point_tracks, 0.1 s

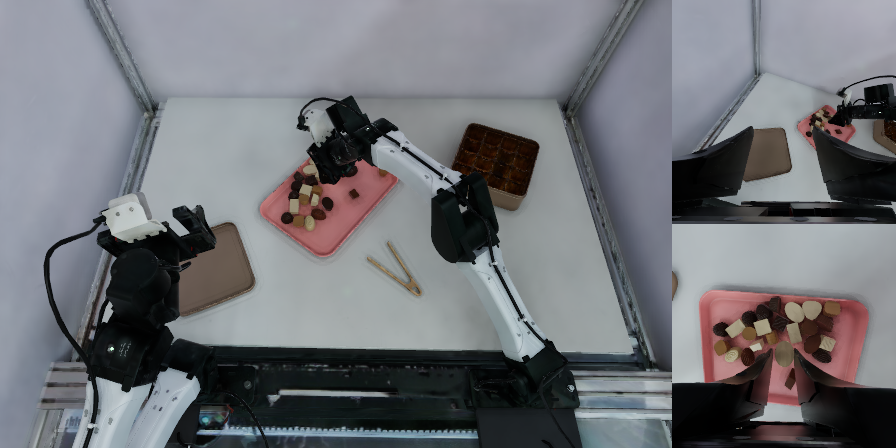R -23 -123 1095, -55 10 83, 56 -70 45, 28. L -274 -11 764, -20 -81 56, 95 -30 -8, 90. Camera 946, -1 -51 -86
0: (355.5, 161.8, 0.995)
1: (320.5, 179.1, 1.084)
2: (331.8, 166.1, 1.105)
10: (171.1, 280.7, 0.697)
11: (201.5, 207.7, 0.759)
12: (140.7, 227.5, 0.768)

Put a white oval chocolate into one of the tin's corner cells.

0: (369.4, 144.5, 0.946)
1: (335.3, 159.7, 1.043)
2: (342.8, 151.9, 1.055)
10: (171.1, 280.8, 0.697)
11: (201.4, 207.7, 0.759)
12: (140.6, 227.5, 0.768)
